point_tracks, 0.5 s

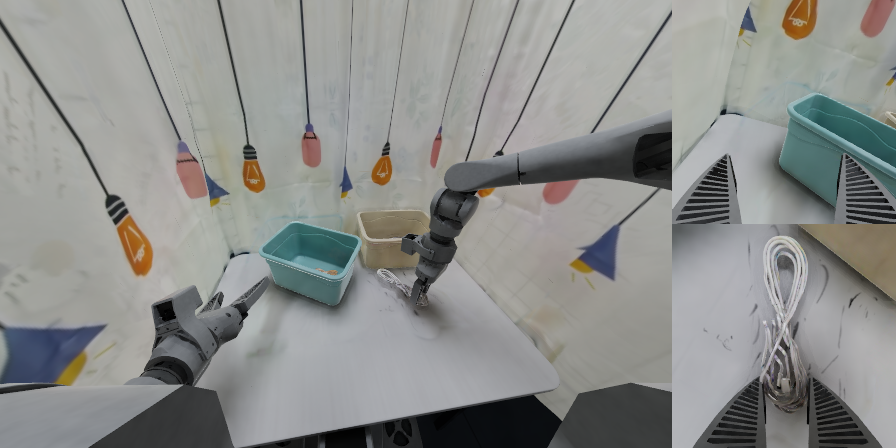R 273 237 639, 0 84 54, 76 -35 55, 51. L -242 168 506, -2 -19 98, 95 -32 -4, 119. Base. Camera 591, 1 -84 -54
0: (428.3, 269.9, 0.573)
1: (413.0, 302.0, 0.619)
2: (424.4, 290.0, 0.658)
10: (216.6, 319.5, 0.389)
11: (268.1, 280.2, 0.503)
12: (218.9, 296.5, 0.509)
base: (0.000, 0.000, 0.000)

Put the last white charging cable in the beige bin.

0: (440.2, 245.8, 0.516)
1: (425.8, 278.7, 0.575)
2: (429.3, 272.8, 0.594)
10: (216.5, 319.5, 0.388)
11: (268.1, 280.2, 0.503)
12: (218.8, 296.5, 0.509)
